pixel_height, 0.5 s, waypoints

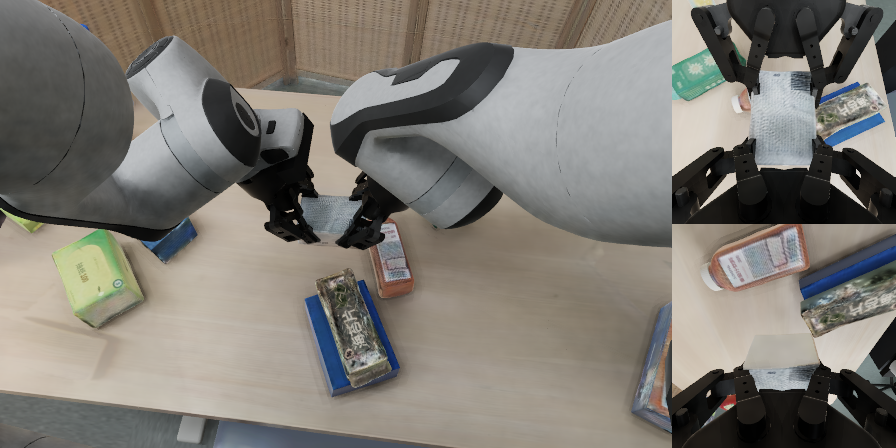R 16 646 423, -49 87 5, -12 -1 -99, 51. L -36 644 429, 50 87 -5, -10 0 -99, 51. Camera 812, 0 84 55, 100 0 0

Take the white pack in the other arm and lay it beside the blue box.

R347222169501500500534 L315220163500502500460
